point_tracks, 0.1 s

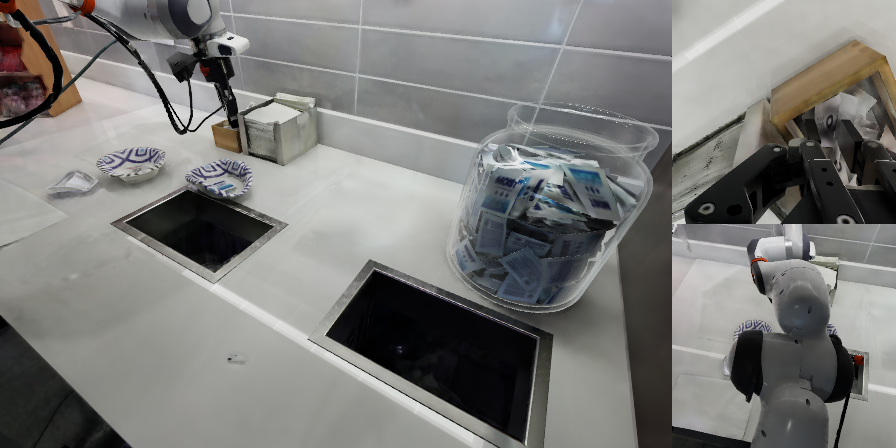R -275 -275 883, 8 74 67, -46 -57 68, 22. Camera 395, 2 -80 -60
0: (219.4, 75.2, 0.802)
1: (235.5, 124.6, 0.869)
2: (231.7, 119.0, 0.897)

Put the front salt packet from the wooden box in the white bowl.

0: (220.0, 78.2, 0.805)
1: (235.3, 127.4, 0.870)
2: (231.6, 121.8, 0.899)
